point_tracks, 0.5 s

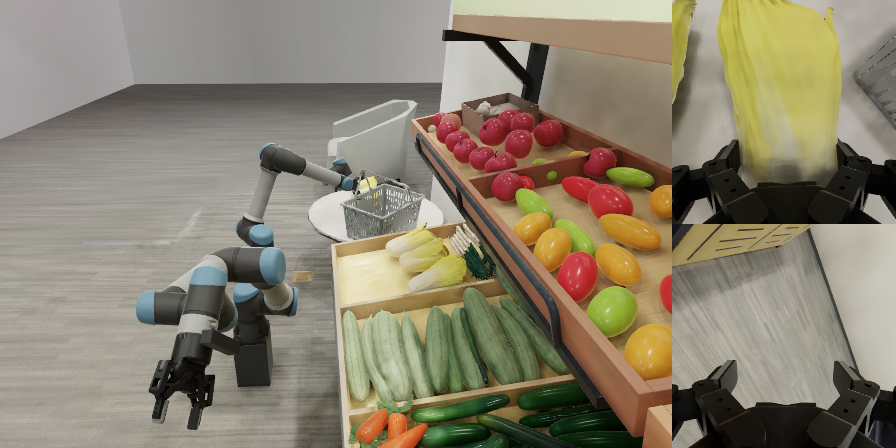R -291 363 800, -6 86 -51, -40 -49 -78, 85. L 159 -121 2620, 49 84 22, 14 18 -97, 77. Camera 1091, 0 -90 -44
0: (191.7, 356.2, 0.861)
1: (195.2, 426.5, 0.841)
2: (155.9, 418.8, 0.759)
10: (352.9, 186.4, 2.593)
11: (364.3, 204.8, 2.572)
12: (361.0, 202.6, 2.667)

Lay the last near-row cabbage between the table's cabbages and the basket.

0: (191.7, 356.2, 0.861)
1: (195.3, 426.4, 0.841)
2: (155.9, 418.7, 0.759)
10: (352.9, 186.4, 2.593)
11: (364.4, 204.9, 2.568)
12: (360.9, 202.6, 2.671)
